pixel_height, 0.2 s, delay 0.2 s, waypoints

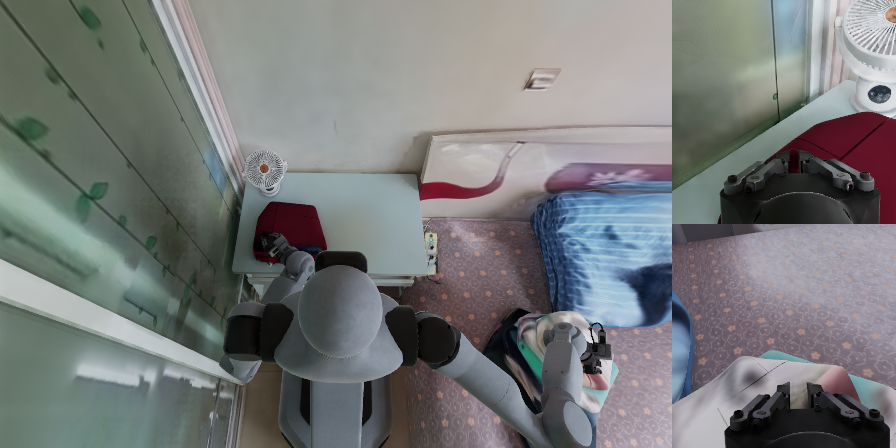R 906 1295 145, 71 67 -22, -30 0 -95, 18. L -298 1282 659, -60 45 66, 74 0 68, 10. Camera 1540, 0 88 48, 100 0 0

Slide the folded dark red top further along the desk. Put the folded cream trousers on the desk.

R599370241499500501498 L254236257500500500490
